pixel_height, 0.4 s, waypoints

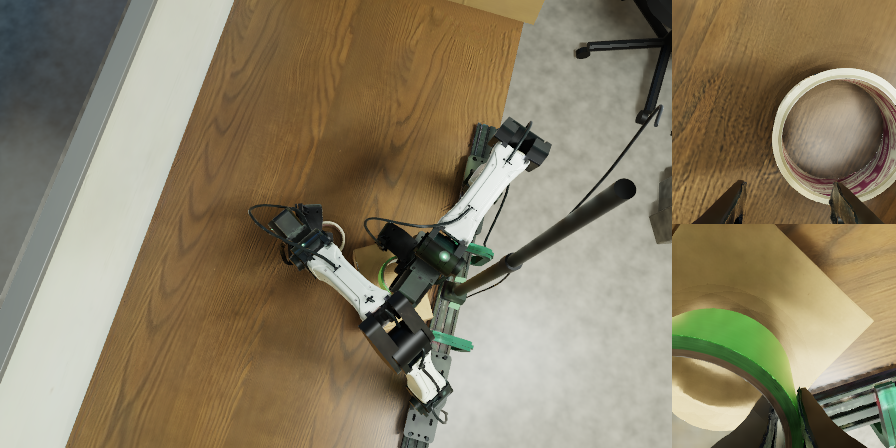R 165 1162 202, -13 98 15, 55 -5 83, 10. L -52 1257 257, 0 96 28, 100 -2 6, 43. Camera 1322, 0 97 24, 100 0 0

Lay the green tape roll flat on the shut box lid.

R408264171497501504490 L310239078506502503501
